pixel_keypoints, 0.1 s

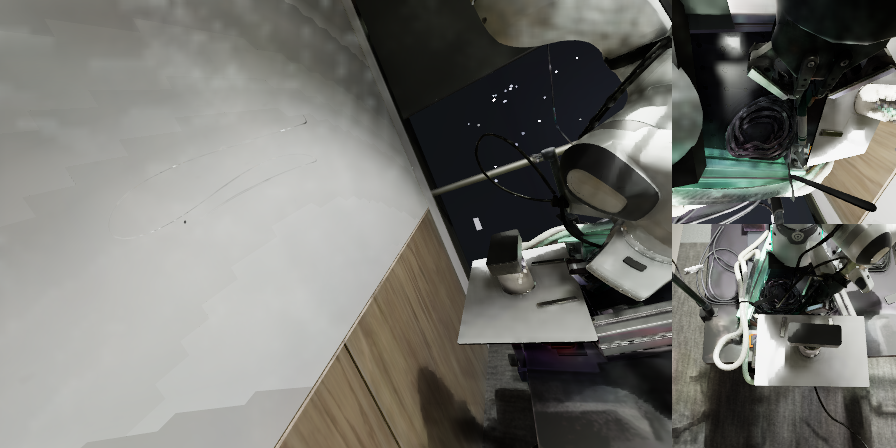R 487 109 503, 35 48 80, -93 5 37, 18. Camera 437, -45 -88 -17

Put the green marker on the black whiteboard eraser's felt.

R803548440773587459758586446
